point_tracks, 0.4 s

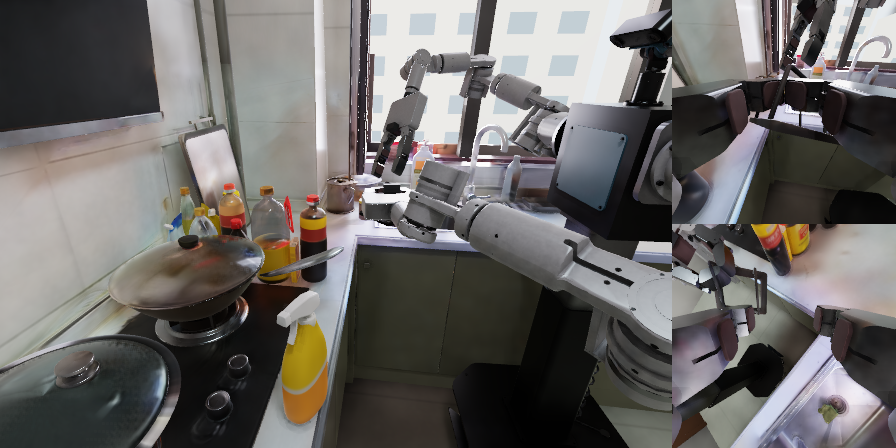R 174 -178 1160, -31 94 -11, -45 -5 89, 101. L 143 -97 1007, 0 -24 97, 100 0 0, 5. Camera 767, 0 -92 -38
0: (396.4, 140.7, 1.173)
1: (397.0, 170.9, 1.106)
2: (376.5, 174.0, 1.214)
10: (389.9, 198.6, 0.890)
11: (387.8, 191.8, 1.007)
12: (379.5, 191.8, 1.007)

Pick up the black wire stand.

0: (392.8, 154.1, 1.145)
1: (399.6, 178.7, 1.052)
2: (375.6, 189.7, 1.152)
10: (389.4, 198.1, 0.890)
11: (387.5, 191.0, 1.006)
12: (378.6, 191.0, 1.006)
